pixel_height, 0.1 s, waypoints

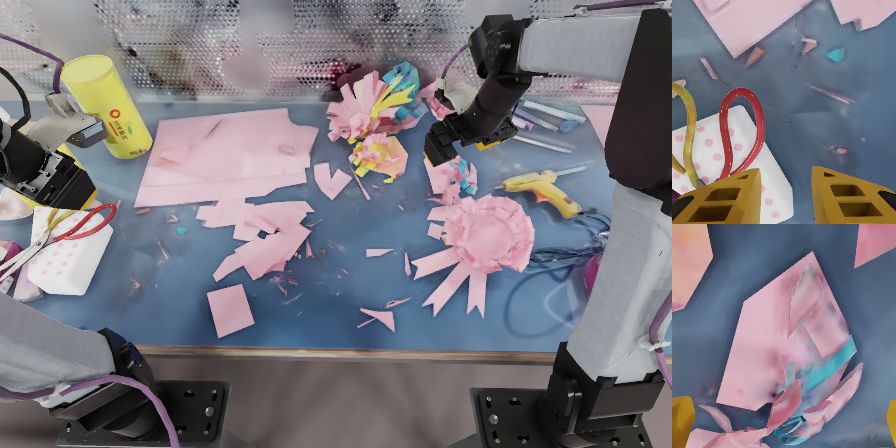R 223 478 517, -11 97 23, 91 0 42, 93. L -373 399 348, 13 96 24, 89 0 -46, 22. Camera 546, -1 81 59, 100 1 0

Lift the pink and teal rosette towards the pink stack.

R446155032501501499501 L079195147499500500501
